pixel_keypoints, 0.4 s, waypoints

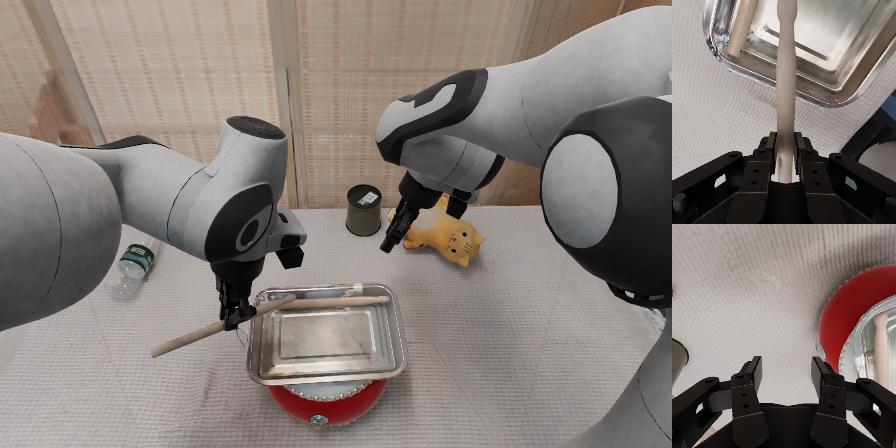R 107 25 887, -35 71 61, -31 53 -79, 45. L -167 144 715, -23 78 58, 45 62 -64, 15. Camera 834, -1 -72 -69

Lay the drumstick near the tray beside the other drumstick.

R637403627610461609596471612 L478542550464624560462609548
